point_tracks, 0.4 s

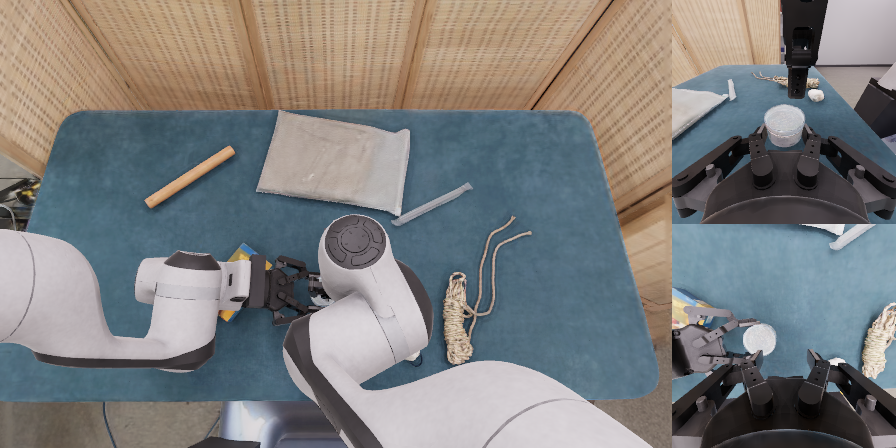R 22 137 742, 0 36 93, 100 5 -2, 67. L -39 142 803, 91 14 40, 1 94 -35, 53. Camera 860, 0 -36 -93
0: (349.5, 282.2, 0.630)
1: (324.6, 294.9, 0.743)
2: (370.6, 297.6, 0.741)
10: (259.4, 288.6, 0.755)
11: (316.8, 310.9, 0.791)
12: (317.1, 275.6, 0.816)

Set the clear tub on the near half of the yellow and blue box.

0: (373.7, 297.7, 0.625)
1: (344.9, 305.3, 0.739)
2: (390.9, 313.3, 0.734)
10: (232.8, 288.6, 0.751)
11: (292.1, 301.3, 0.792)
12: (292.7, 285.3, 0.803)
